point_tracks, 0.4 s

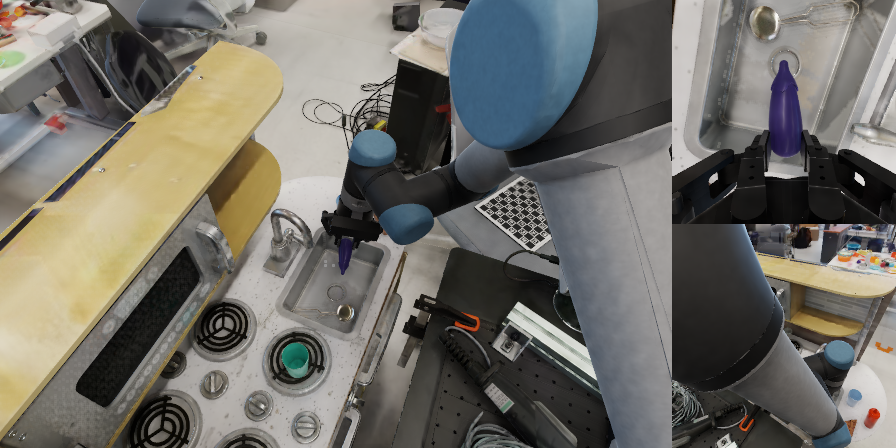R 25 38 922, -13 57 81, -98 -18 -4, 26. Camera 803, 0 -61 -79
0: (356.2, 208.6, 0.825)
1: (357.1, 242.9, 0.923)
2: (336.9, 239.3, 0.921)

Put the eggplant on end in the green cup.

0: (364.2, 221.4, 0.778)
1: (345.5, 251.2, 0.876)
2: (337.7, 253.7, 0.865)
